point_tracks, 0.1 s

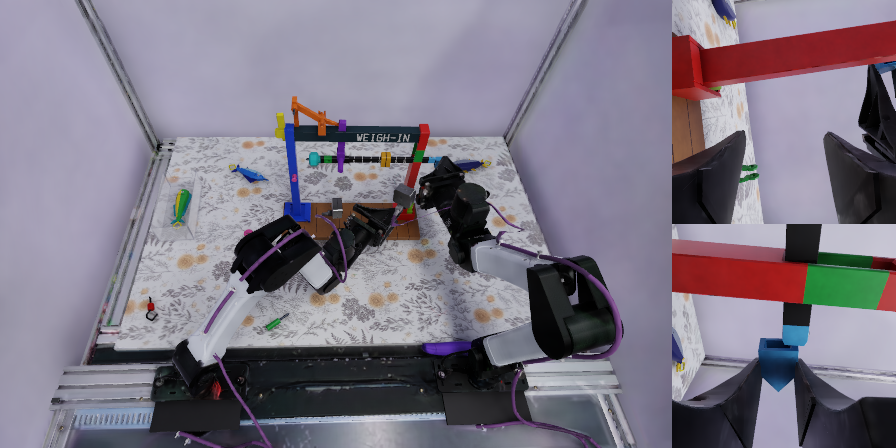R 252 -140 913, -25 -76 59, -3 -61 -79, 25. L 147 -20 983, 59 -70 39, 6 -45 -89, 60. Camera 899, 2 -57 -82
0: (464.5, 202.1, 0.842)
1: (440.0, 172.1, 0.931)
2: (443.6, 158.2, 0.895)
10: (366.9, 250.5, 0.936)
11: (396.3, 208.8, 0.948)
12: (390.4, 223.3, 1.019)

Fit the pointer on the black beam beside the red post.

0: (465.9, 201.2, 0.837)
1: (442.8, 165.8, 0.913)
2: (444.6, 159.8, 0.896)
